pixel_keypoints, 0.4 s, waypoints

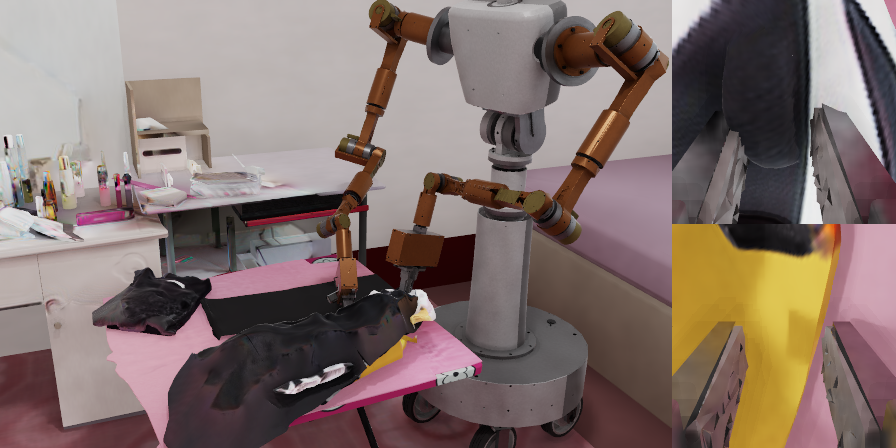R 33 257 1934, 5 94 -35, -7 35 93, 19. L 178 166 1870, -22 96 15, 72 6 69, 14. Base. Camera 929, 0 -94 -34

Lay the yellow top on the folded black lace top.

R510580498512643503512646494 L580529500571596497567596503 B500500500
